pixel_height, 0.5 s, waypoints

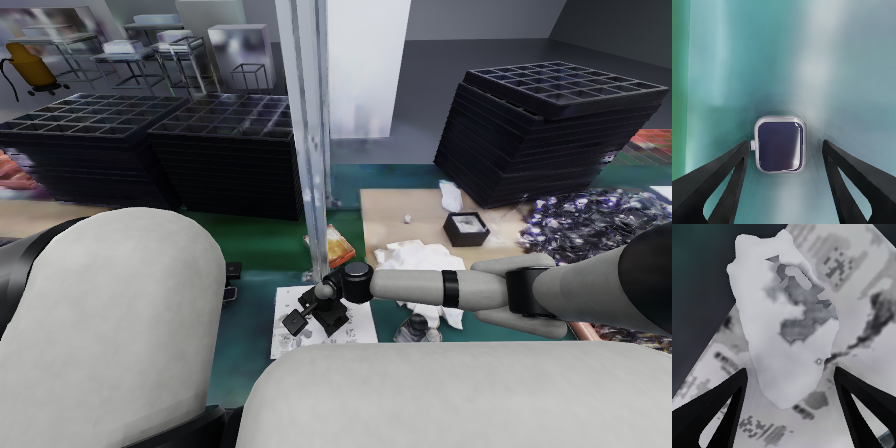R -45 633 253, -16 97 -17, -69 1 72, 78. L -326 634 332, 30 95 3, 14 -1 -99, 66. Base. Camera 650, 0 72 70, 100 1 0

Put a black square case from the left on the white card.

R320323015500500501499 L225294017500500500501 B500500499
